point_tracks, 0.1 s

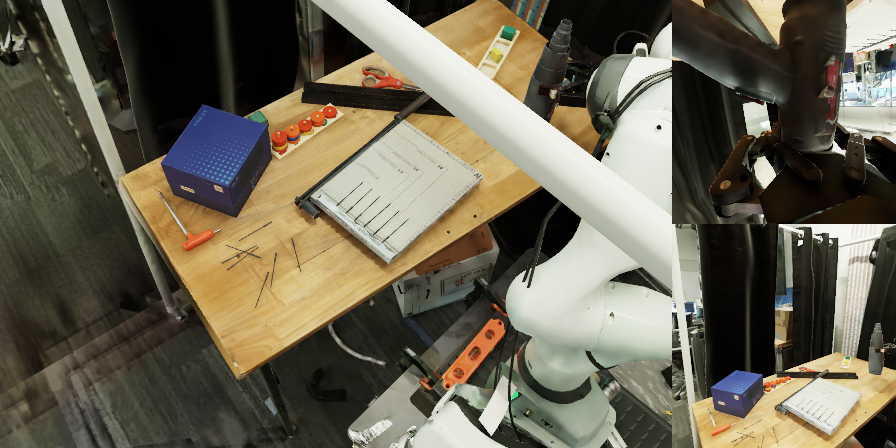R 450 -312 1391, -93 -14 34, -33 70 -63, 68. Camera 1234, -1 -54 -84
0: (601.4, 84.4, 1.351)
1: (545.0, 69.7, 1.419)
2: (539.8, 92.2, 1.363)

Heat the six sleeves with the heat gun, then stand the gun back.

0: (595.9, 105.0, 1.392)
1: (541.8, 91.0, 1.449)
2: (537.1, 105.7, 1.425)
